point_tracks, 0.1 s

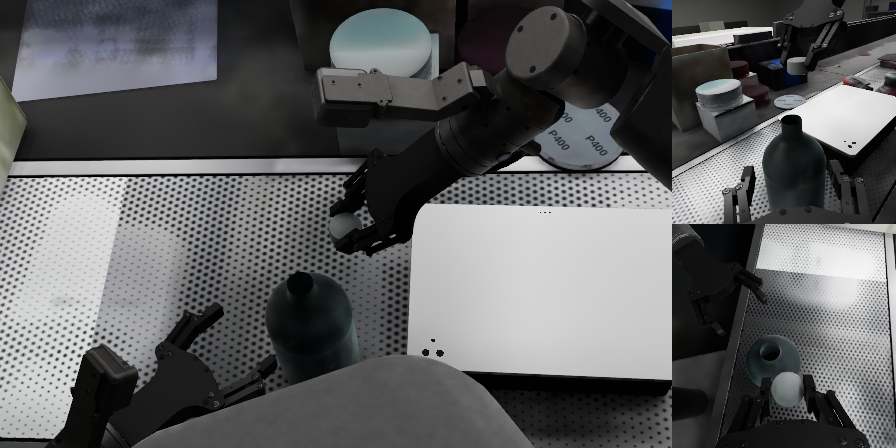R 9 2 818, -64 48 60, -12 -84 53, 30. L -92 110 849, 71 -59 38, 70 58 -42, 71. Camera 948, -9 -52 -85
0: (439.6, 157.7, 0.745)
1: (349.9, 249.6, 0.804)
2: (342.9, 203.5, 0.831)
10: (138.2, 425.4, 0.803)
11: (271.3, 371.1, 0.829)
12: (208.5, 310.6, 0.868)

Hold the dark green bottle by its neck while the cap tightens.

0: (440.5, 156.3, 0.746)
1: (349.3, 233.9, 0.814)
2: (346.6, 215.5, 0.825)
10: (138.2, 425.4, 0.802)
11: (271.8, 371.5, 0.829)
12: (208.2, 310.1, 0.868)
